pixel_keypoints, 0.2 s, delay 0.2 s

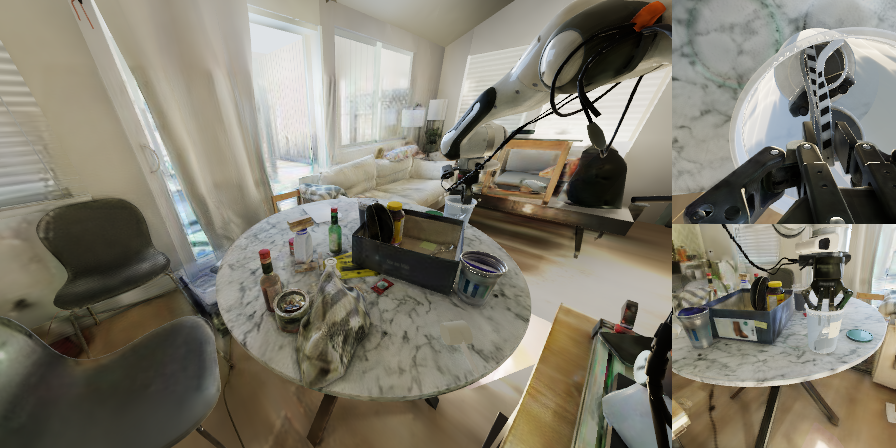R 526 -60 872, 11 91 40, 40 -41 82, 21. Camera 454, -3 -89 -45

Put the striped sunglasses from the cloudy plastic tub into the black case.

R632435499629480506628476494
